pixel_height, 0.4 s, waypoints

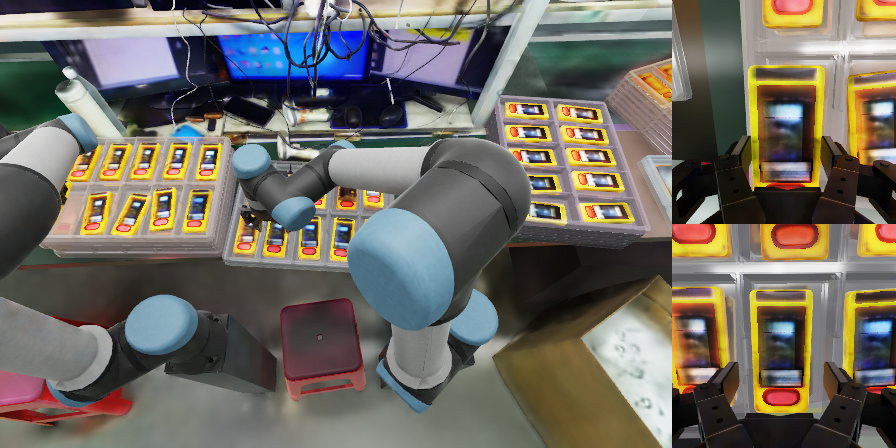R -172 850 448, 0 100 0, 100 -1 -7, 68. L -739 762 489, -17 99 -1, 99 17 0, 55. Camera 925, 0 88 48, 100 0 0

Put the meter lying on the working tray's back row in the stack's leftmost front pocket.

R274228075500500500499 L050199158500500500489
